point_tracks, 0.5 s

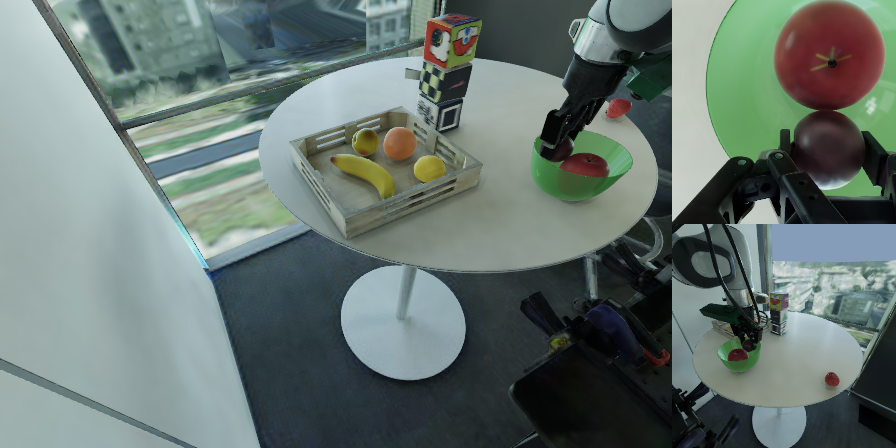R 420 -144 613, 7 68 73, -83 45 -34, 52. Camera 449, -7 -68 -73
0: (588.6, 85.4, 0.525)
1: (567.8, 141.4, 0.625)
2: (545.4, 155.3, 0.600)

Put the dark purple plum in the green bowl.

0: (585.4, 85.6, 0.532)
1: (559.7, 144.8, 0.624)
2: (549.7, 150.9, 0.613)
